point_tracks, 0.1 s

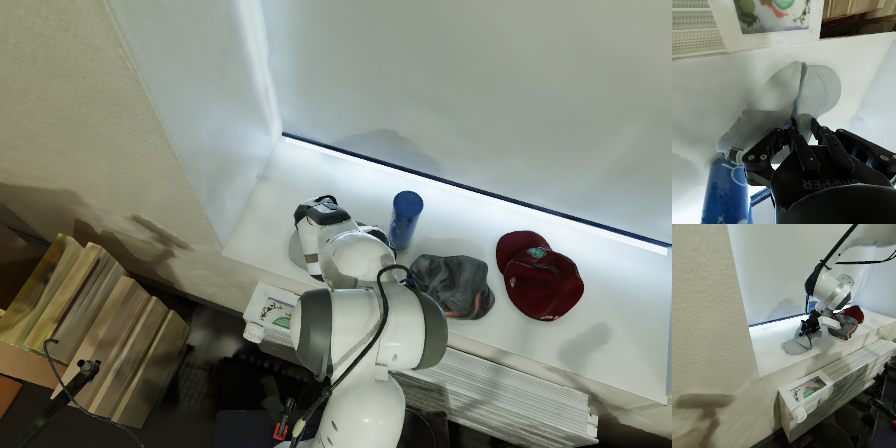R -6 55 1335, -26 3 96, -82 -53 -21, 30. Camera 1278, 1 -46 -89
0: (346.3, 244.4, 1.220)
1: (341.4, 248.7, 1.340)
2: (326.5, 239.3, 1.330)

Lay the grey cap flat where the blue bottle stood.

0: (346.4, 245.4, 1.215)
1: (337.1, 247.0, 1.332)
2: (331.1, 243.1, 1.328)
